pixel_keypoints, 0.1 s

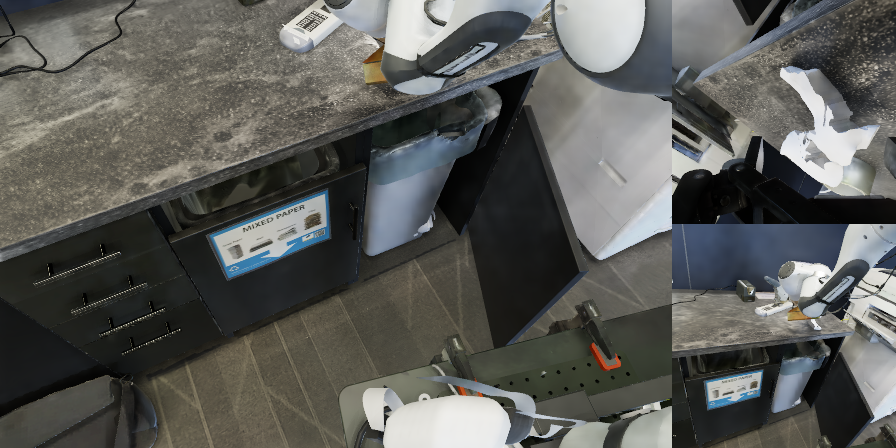R 184 -350 900, 52 -12 84, -85 -5 52, 88. Camera 685, 0 -52 -85

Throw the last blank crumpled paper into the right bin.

R565182507616206511565215505
